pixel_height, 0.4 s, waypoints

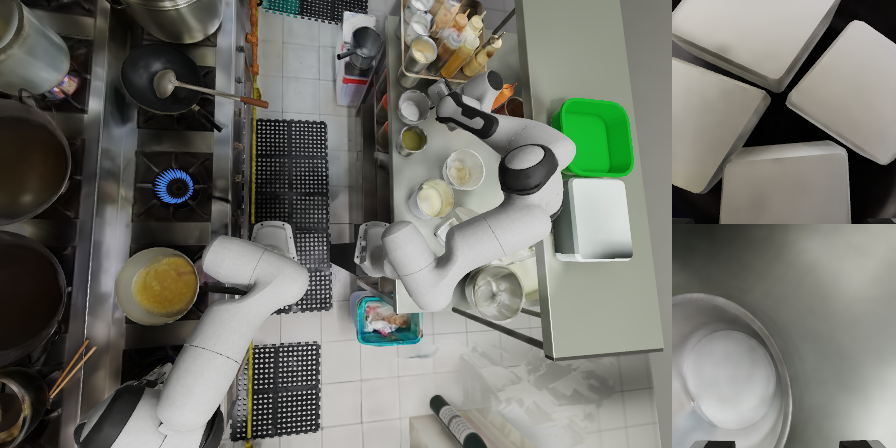R 570 908 572, -14 98 16, 63 21 -74, 41. L -529 1028 -477, 0 100 1, -86 0 -51, 69. Camera 1045, 15 98 9, 99 -15 0

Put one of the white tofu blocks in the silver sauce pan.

R435113137500500500499 L154375003500500500501
